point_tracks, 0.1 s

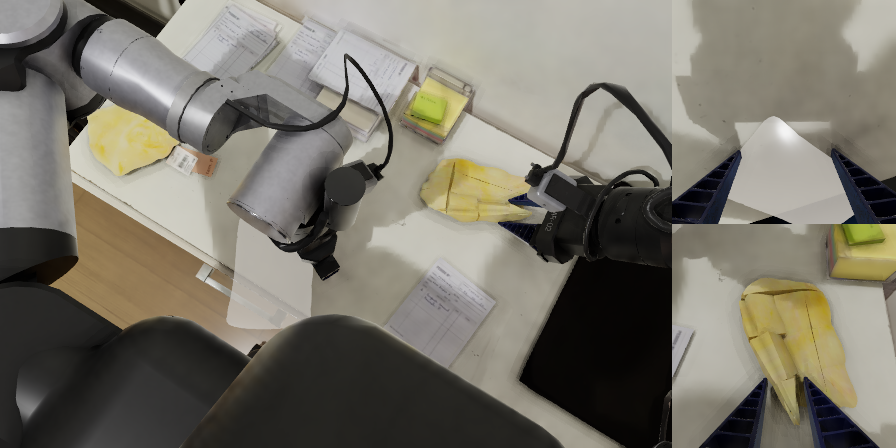R 260 -17 702, -55 -12 82, 45 -88 18, 37. L -50 21 699, 0 24 97, 54 82 -20, 91. Camera 699, 0 -23 -97
0: (589.3, 221.6, 0.603)
1: (501.9, 229.4, 0.697)
2: (516.6, 196.0, 0.707)
10: (296.0, 217.9, 0.583)
11: (322.4, 268.9, 0.688)
12: (283.5, 207.7, 0.711)

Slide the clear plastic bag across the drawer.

0: (590.8, 219.2, 0.599)
1: (507.4, 215.3, 0.696)
2: (512.6, 203.6, 0.699)
10: (296.0, 218.0, 0.583)
11: (322.7, 269.4, 0.688)
12: (283.3, 207.5, 0.711)
